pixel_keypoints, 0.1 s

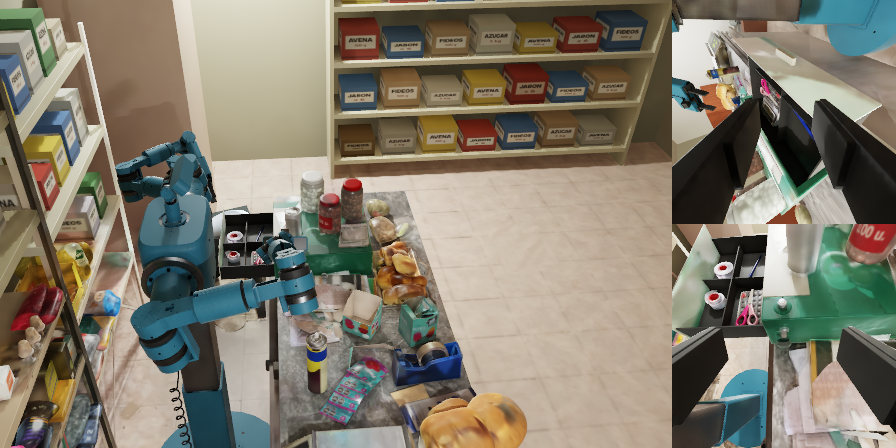R -175 81 2118, -10 12 99, 100 0 10, 72. L -496 -106 2494, 40 86 -31, -13 39 91, 34. Camera 1530, 0 -81 -58

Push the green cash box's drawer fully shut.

R450531500434535500463535500 L367436504378474497376465502
